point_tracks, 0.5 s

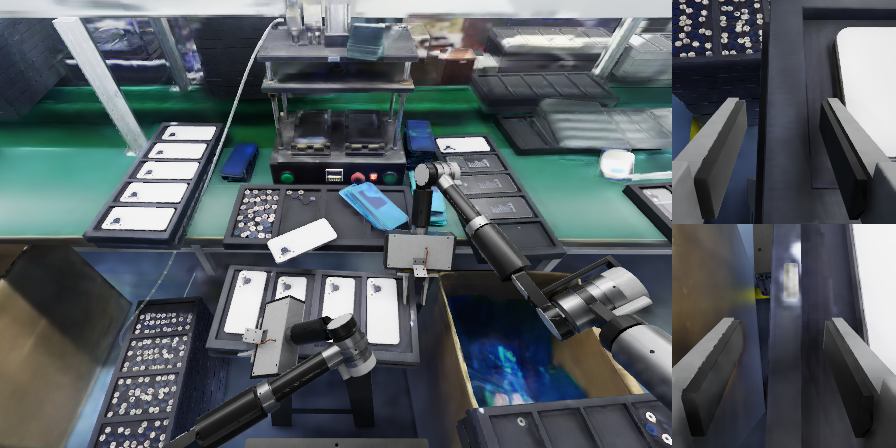R 186 177 759, -2 97 23, -100 -3 6, 34. L -202 271 715, -72 34 60, 8 -82 56, 30. Base. Head 0 50. Camera 653, 0 -65 -76
0: (418.2, 250.3, 0.731)
1: (425.7, 299.1, 0.758)
2: (402.8, 297.9, 0.761)
10: (278.8, 338.5, 0.643)
11: (248.3, 334.0, 0.729)
12: (242.9, 357.3, 0.701)
base: (0.000, 0.000, 0.000)
head: (0.000, 0.872)

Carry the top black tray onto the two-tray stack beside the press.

0: (417.8, 251.5, 0.735)
1: (424.9, 299.9, 0.762)
2: (402.8, 298.8, 0.765)
10: (279.3, 339.2, 0.648)
11: (249.0, 335.0, 0.733)
12: (243.9, 357.4, 0.706)
head: (0.000, 0.871)
